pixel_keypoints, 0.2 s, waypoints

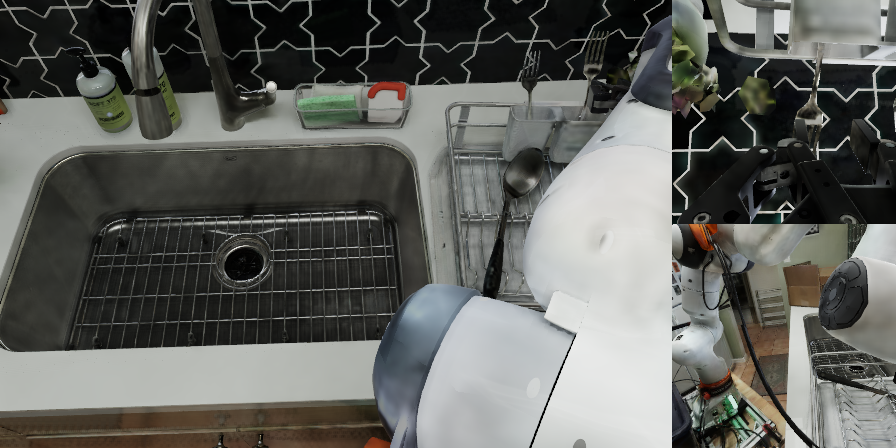R 423 -211 805, -6 -46 88, -100 6 -4, 38. Camera 778, -2 -53 -85

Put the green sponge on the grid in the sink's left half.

R805324451769295461735303460
